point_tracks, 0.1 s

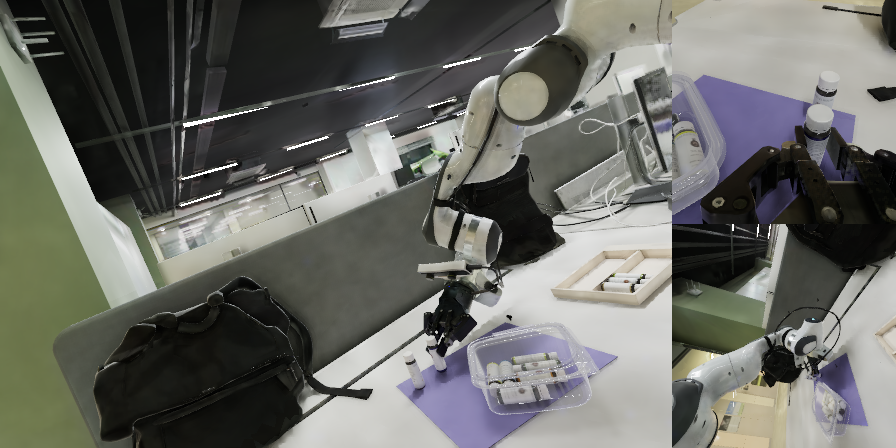R 222 277 735, -51 70 -50, -55 18 81, 23. Camera 431, -37 -93 -5
0: (454.6, 304.6, 0.795)
1: (444.5, 350.3, 0.717)
2: (428.9, 347.8, 0.752)

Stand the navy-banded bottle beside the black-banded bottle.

0: (454.7, 308.1, 0.798)
1: (440.3, 353.1, 0.729)
2: (433.1, 351.9, 0.746)
